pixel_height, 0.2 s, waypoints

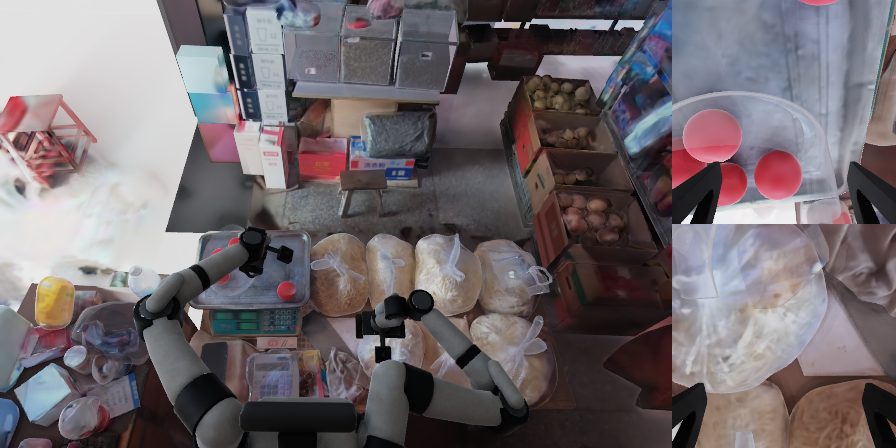R 144 1170 428, 2 100 2, -100 2 0, 89. L -231 1113 620, -19 98 -4, -9 -6 -99, 72. Camera 1345, 1 82 57, 100 -2 0

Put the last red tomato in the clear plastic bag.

L262268229498515498501
